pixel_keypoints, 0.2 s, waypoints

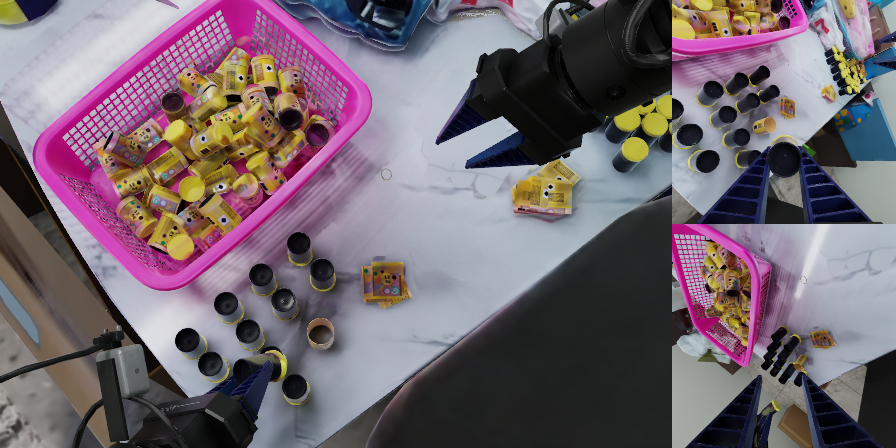R 124 -76 754, -58 26 77, 75 53 39, 42. L -80 145 739, 45 -49 75, 74 -26 -62, 28. Camera 899, 0 -33 -94

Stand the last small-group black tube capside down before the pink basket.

R721311501605352503651405505 L356862499433743524404750507
